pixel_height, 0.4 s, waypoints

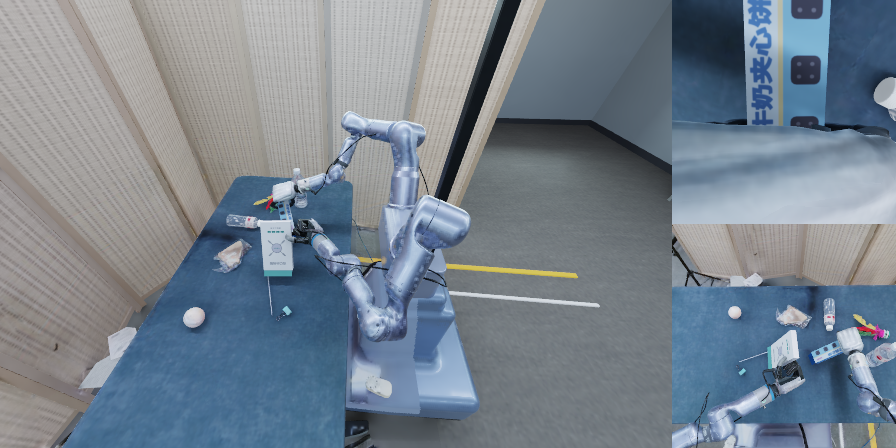R -236 743 929, -2 100 9, -96 1 -29, 50, tips -18 96 111, -35 138 128, -33 76 79, -49 76 68, -62 75 55. L -176 682 677, -97 22 -3, 8 46 89, 22, tips 4 98 108, 24 119 137, 30 74 94, 41 75 75, 56 74 64. Camera 852, 0 68 74, 100 0 0

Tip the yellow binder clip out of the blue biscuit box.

R283206111501499501486 L287240182536500499493t500500500i500501500
